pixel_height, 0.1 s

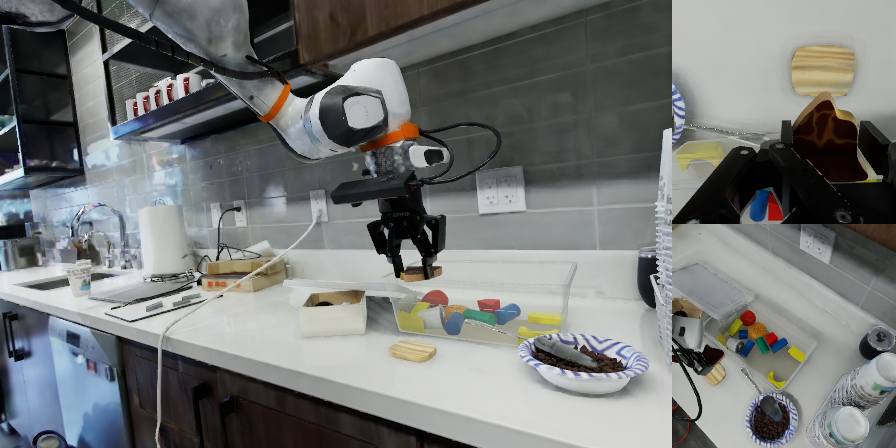R 120 136 658, 12 99 9, -74 3 67, 54. Camera 279, -1 6 100, 100 10 0

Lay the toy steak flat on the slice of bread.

R408267154500503498461
